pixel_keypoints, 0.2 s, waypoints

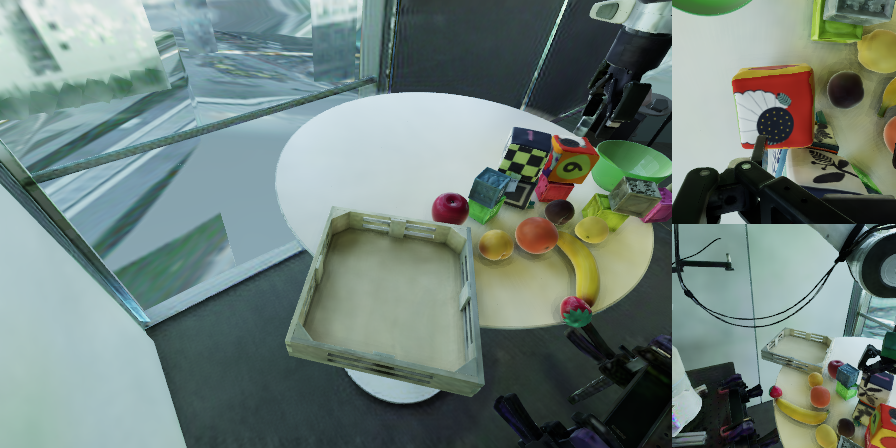R 500 -189 630, 1 72 69, -25 67 -70, 88. Camera 518, 0 -69 -72

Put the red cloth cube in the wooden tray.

R788256529742332527759371531
